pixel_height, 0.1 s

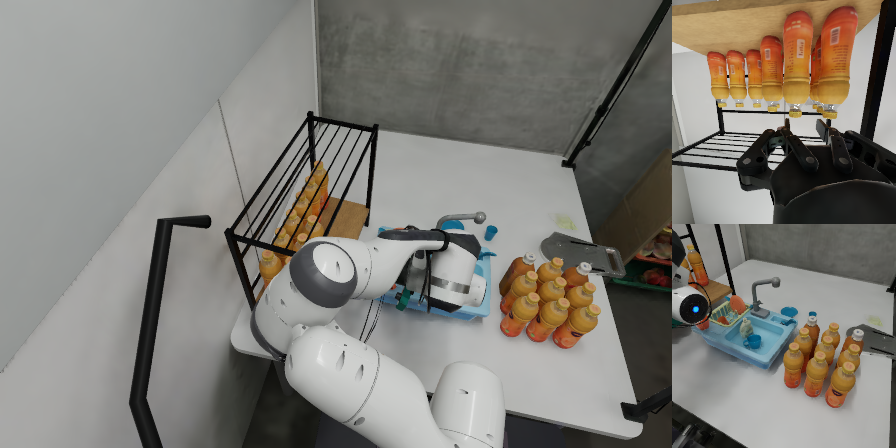R 40 840 612, -90 15 42, -42 0 -91, 51. Camera 1152, 0 76 65, 100 0 0

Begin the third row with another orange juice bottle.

R342252310501500501501
